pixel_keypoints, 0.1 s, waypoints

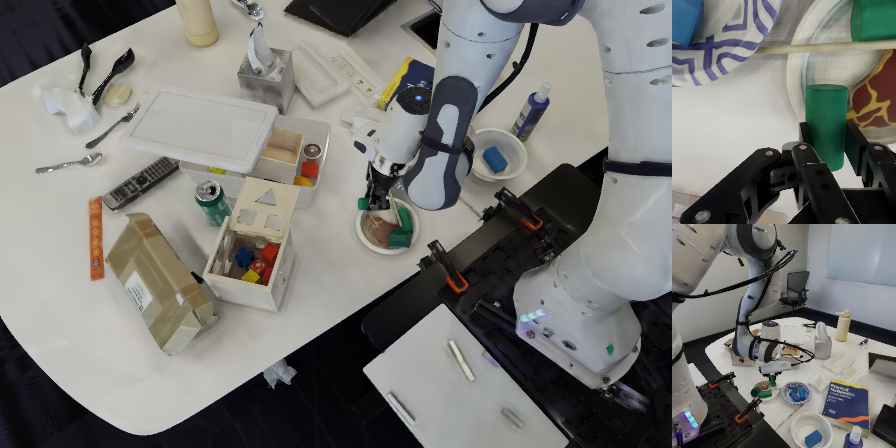R 82 -53 1072, -15 46 87, 11 89 -45, 29. Camera 978, 1 -46 -89

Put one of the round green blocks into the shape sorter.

R554398437540441437541452449
